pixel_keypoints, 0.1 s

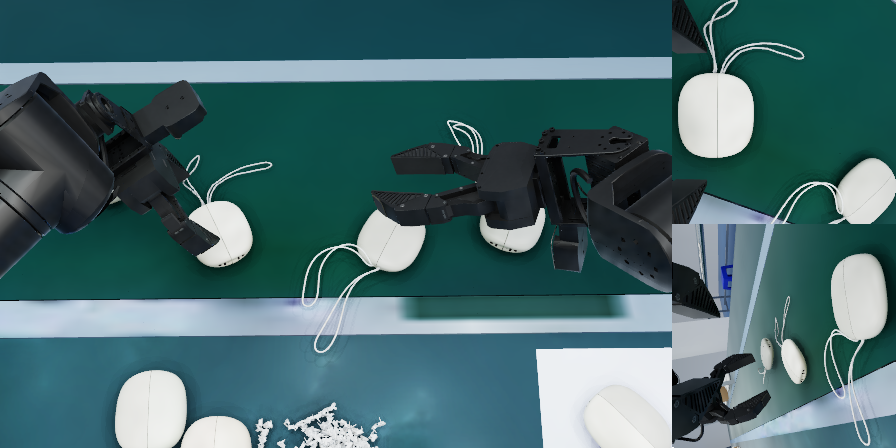R 64 -49 787, -85 -6 53, -41 70 -58, 58. L -183 -12 911, 31 34 89, 45 77 -45, 108. Camera 861, 0 -50 -87

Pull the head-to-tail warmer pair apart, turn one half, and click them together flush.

done
